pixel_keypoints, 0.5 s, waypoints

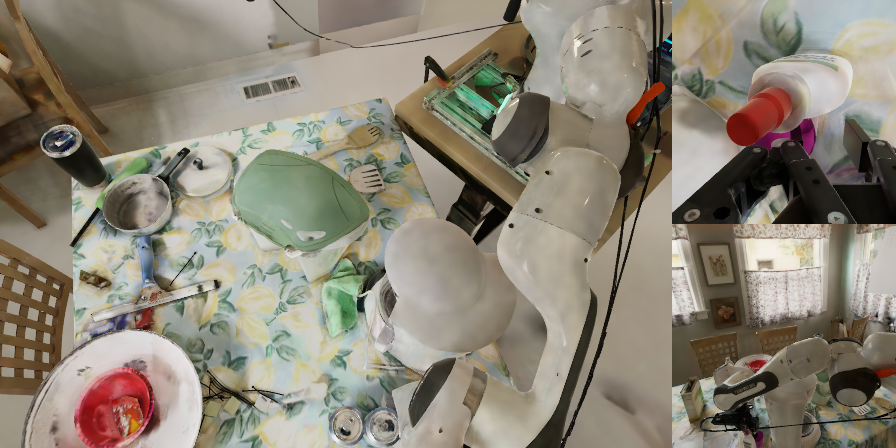R 176 375 838, 17 22 96, -44 89 -12, 37. Camera 962, 1 -46 -89

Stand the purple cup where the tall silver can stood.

R591810502595765502583810501
